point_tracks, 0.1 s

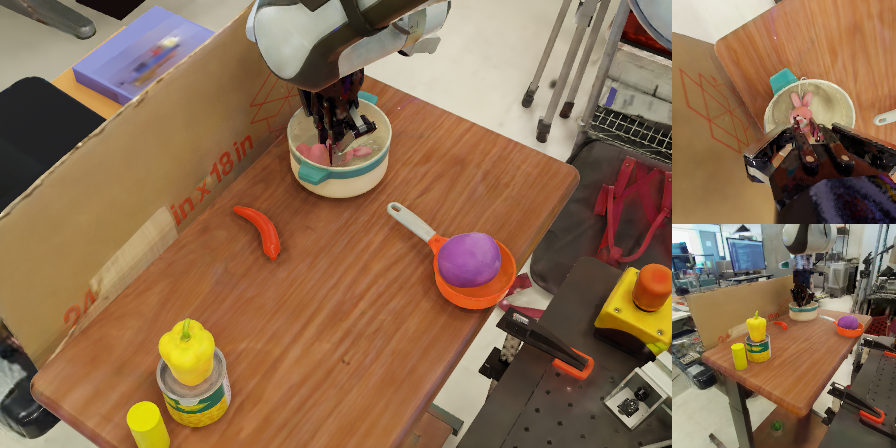R -4 -92 992, 0 63 78, 54 65 -53, 21. Camera 743, 0 -63 -77
0: (332.5, 71.4, 0.899)
1: (323.5, 137.9, 1.003)
2: (341.8, 158.4, 0.981)

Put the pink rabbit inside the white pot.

0: (333.2, 71.5, 0.895)
1: (329.5, 143.7, 0.994)
2: (338.4, 153.6, 0.983)
